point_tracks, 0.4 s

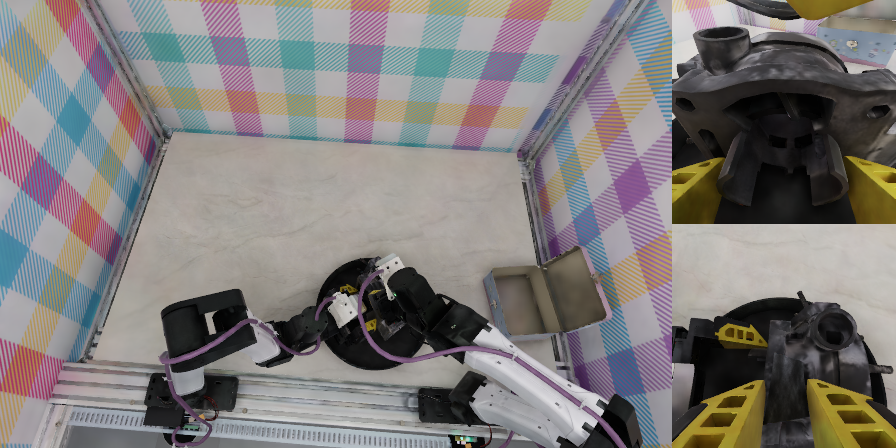R 101 147 884, -37 -14 92, 86 -43 28, 26. L 63 198 957, 81 -26 53, 50 77 -39, 75. Camera 1000, 1 -48 -88
0: (412.0, 309.4, 0.774)
1: (373.3, 296.2, 0.878)
2: (390.6, 286.1, 0.891)
10: (320.4, 327.4, 0.893)
11: (373.2, 324.6, 0.938)
12: (351.9, 290.6, 0.975)

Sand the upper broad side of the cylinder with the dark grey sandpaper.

0: (410.3, 306.6, 0.780)
1: (374.1, 297.7, 0.886)
2: (389.2, 288.9, 0.898)
10: (320.5, 327.4, 0.893)
11: (372.7, 323.7, 0.939)
12: (352.5, 291.4, 0.974)
